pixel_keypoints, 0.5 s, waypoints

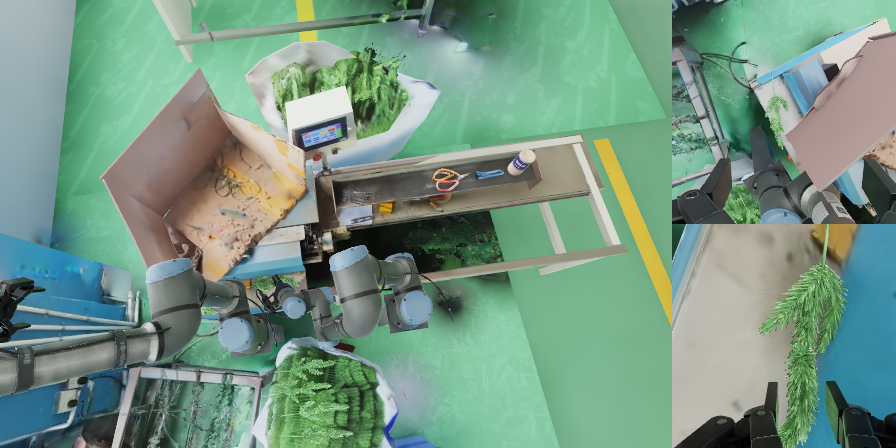R -259 261 1541, -36 -14 92, -43 -85 -30, 34. L -755 207 870, 4 11 99, 32 -94 9, 87. Camera 1447, 0 -30 -95

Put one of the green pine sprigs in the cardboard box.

R448600504443590501441584508 L153634500211590500192656500
